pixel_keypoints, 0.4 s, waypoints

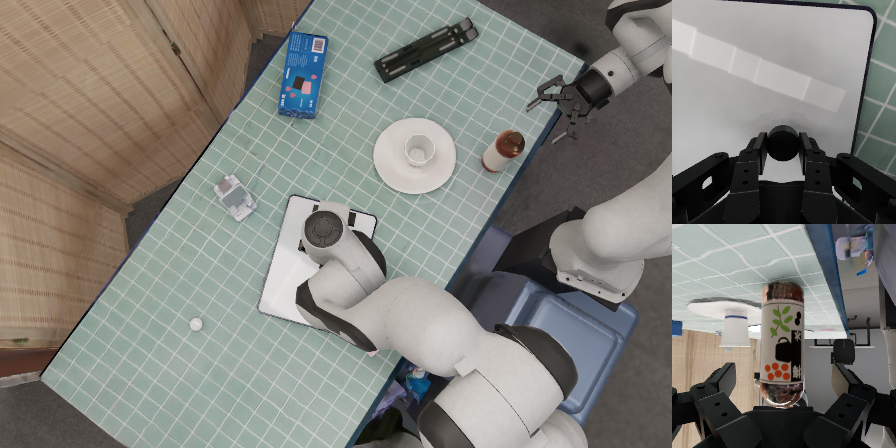R 470 -226 1313, -78 58 23, 56 81 -14, 85. L -15 73 1323, 2 20 98, 98 20 -6, 28. Camera 1371, 0 -17 -99

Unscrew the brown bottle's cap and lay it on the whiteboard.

R752302494691322496720380494 L494538517499550517490547515
